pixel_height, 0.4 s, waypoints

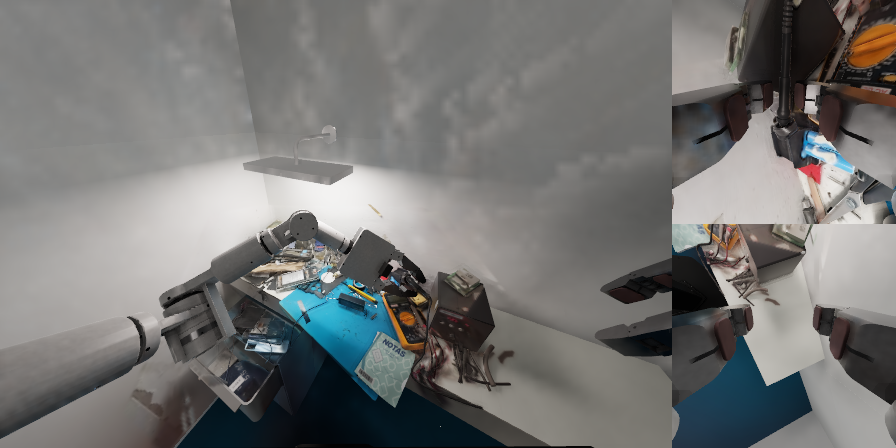R 509 311 213, 2 94 33, 74 -23 63, 101. L 279 500 453, 84 53 -3, -51 79 -35, 43. Base. Camera 580, 0 50 87, 100 0 0

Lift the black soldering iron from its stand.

R616316269500500500500 L418286078500500500501 B500500500
